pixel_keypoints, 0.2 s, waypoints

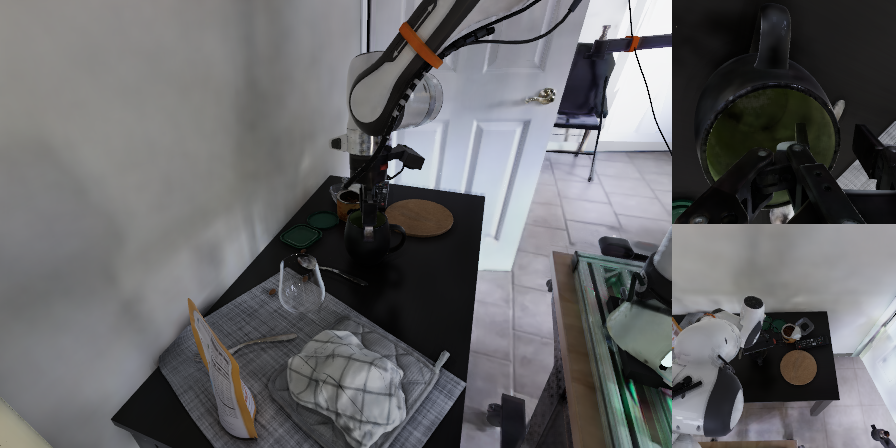R 68 18 788, 2 94 35, -2 35 -94, 39. Camera 545, -3 -84 -54

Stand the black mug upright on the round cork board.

R533430499532504503534521496
